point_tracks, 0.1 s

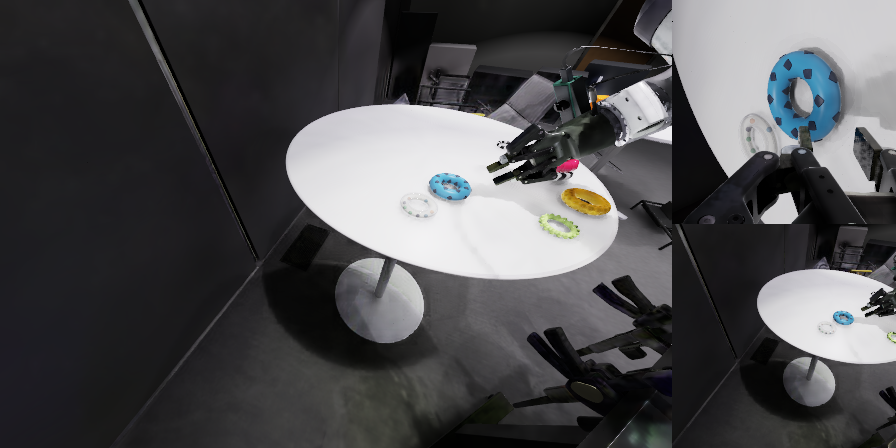R 364 -114 474, -72 37 59, 67 59 45, 37. Camera 328, 1 -69 -73
0: (569.2, 142.1, 0.404)
1: (492.2, 164.8, 0.462)
2: (500.5, 182.4, 0.487)

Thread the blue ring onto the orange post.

0: (560.6, 144.5, 0.415)
1: (486.5, 167.5, 0.475)
2: (495.7, 184.2, 0.499)
